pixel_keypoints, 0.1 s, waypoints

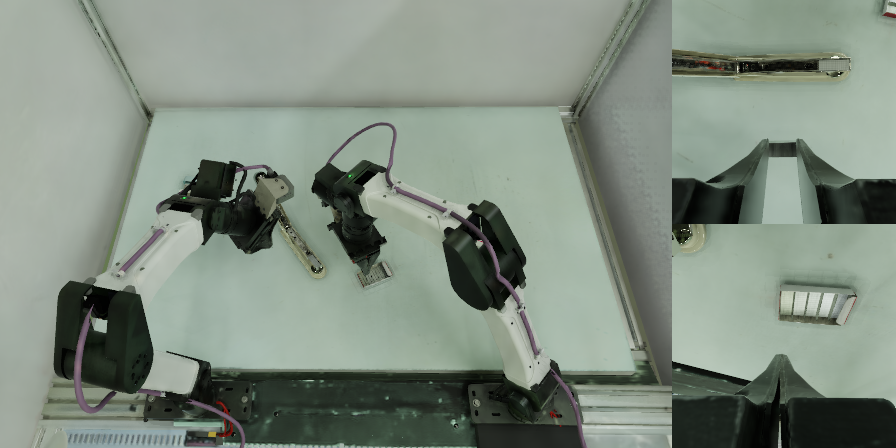R 57 89 994, 0 53 85, 88 -40 25, 0. L -143 27 982, 55 9 83, 58 68 -45, 23. Camera 973, -3 -52 -86

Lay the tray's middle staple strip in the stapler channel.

R535496508532550502542545501 L387513501435529503426510500
